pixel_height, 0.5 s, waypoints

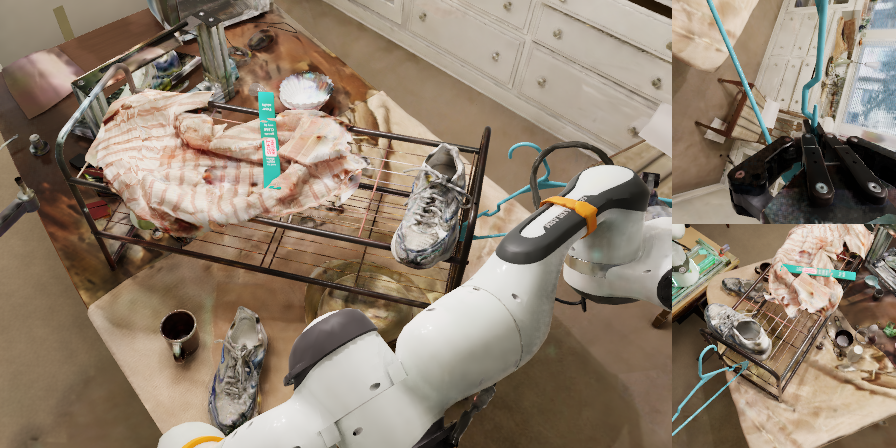R 510 817 714, 23 47 85, 7 -88 47, 7. Camera 1245, 0 78 62, 100 0 0

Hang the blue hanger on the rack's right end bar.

R632199413498501501493
